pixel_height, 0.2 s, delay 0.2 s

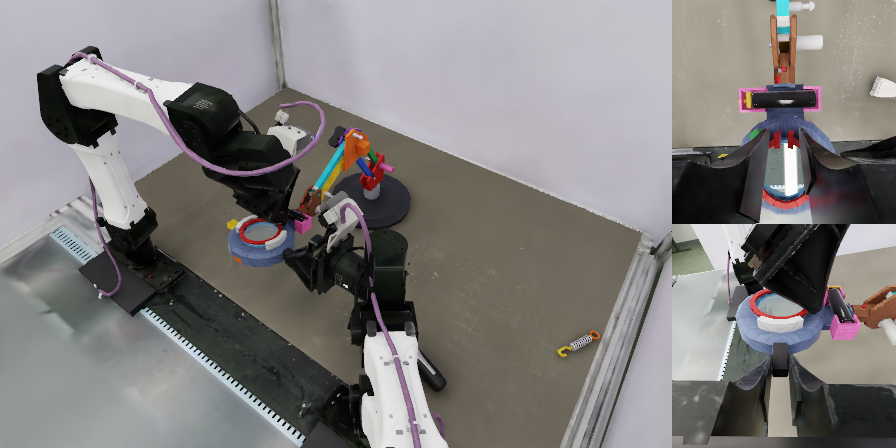R -72 582 472, -78 6 62, 62 16 77, 16. L -109 565 557, 39 79 47, 79 -3 -61, 31. Camera 776, 0 73 68, 100 1 0

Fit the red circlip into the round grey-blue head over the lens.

R297255193500501500484 L278211215500500497510
